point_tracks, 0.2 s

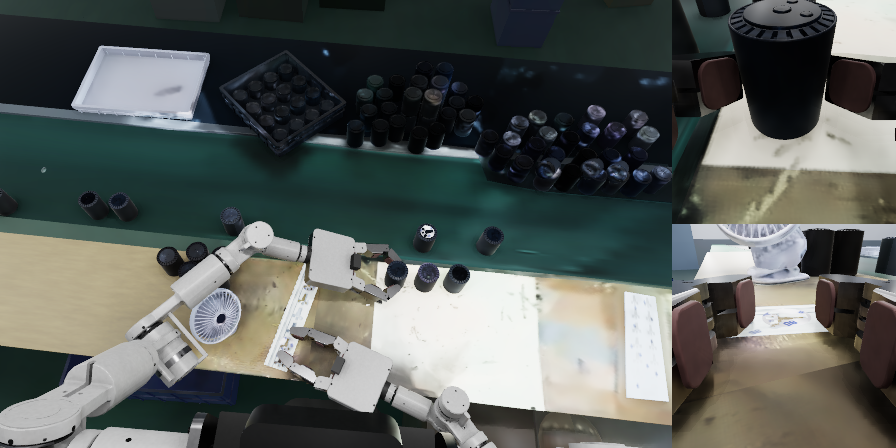R -133 326 1252, -90 -36 25, 44 -77 47, 59. L 183 156 1336, 91 24 33, -8 90 -43, 38. Camera 1278, 1 -48 -88
0: (326.7, 362.6, 1.221)
1: (280.4, 356.4, 1.233)
2: (294.4, 330.8, 1.270)
10: (362.0, 268.7, 1.296)
11: (398.5, 286.8, 1.323)
12: (399.0, 268.1, 1.348)

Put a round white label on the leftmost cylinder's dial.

0: (326.7, 362.5, 1.221)
1: (280.5, 356.1, 1.233)
2: (294.3, 331.0, 1.269)
10: (361.7, 269.7, 1.298)
11: (398.2, 285.8, 1.328)
12: (398.5, 270.9, 1.348)
